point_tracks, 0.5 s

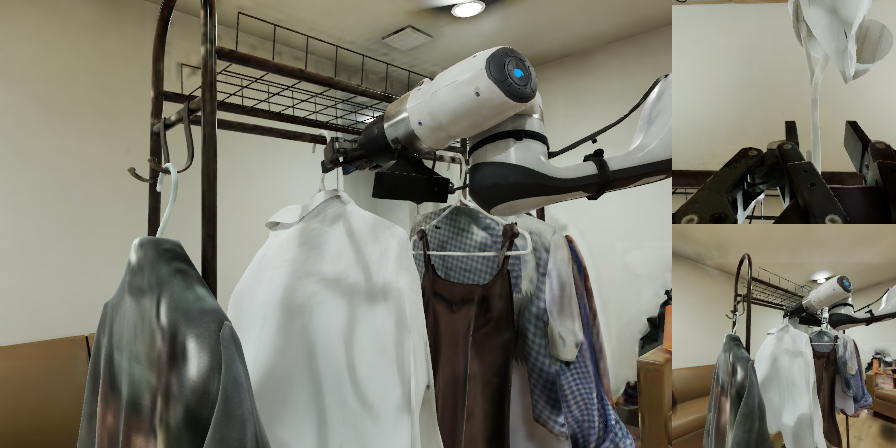R 2 -99 764, -57 20 80, -81 -1 -58, 40. Camera 803, -2 -100 4
0: (382.8, 143.0, 0.669)
1: (350.8, 168.2, 0.782)
2: (322.8, 165.2, 0.747)

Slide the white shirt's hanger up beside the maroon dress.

0: (367.8, 144.6, 0.698)
1: (338.1, 167.2, 0.811)
2: (311.0, 164.6, 0.776)
